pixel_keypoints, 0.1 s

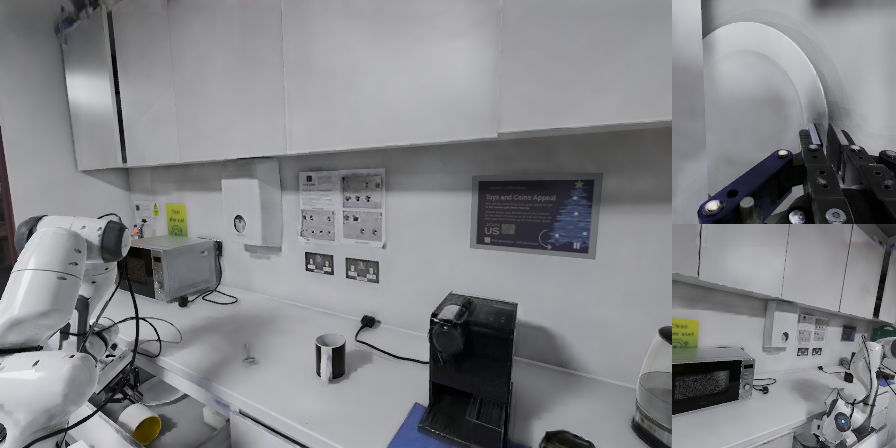R -675 592 1120, 49 79 36, -48 59 -65, 12. Camera 551, -2 -99 -13

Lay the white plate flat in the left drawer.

R277727498308751501298768495
